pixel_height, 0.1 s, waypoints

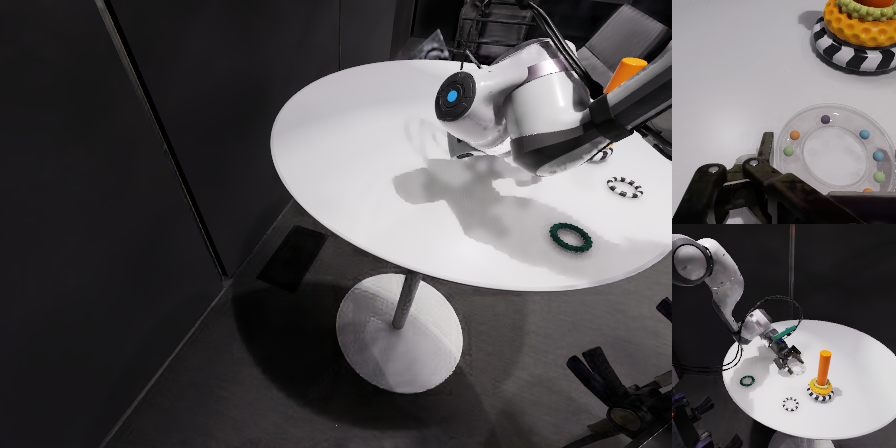R 417 397 592, 72 54 43, 52 -2 -85, 85. Camera 415, 1 73 69, 100 -1 0

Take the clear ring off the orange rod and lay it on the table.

R522147019502497500460
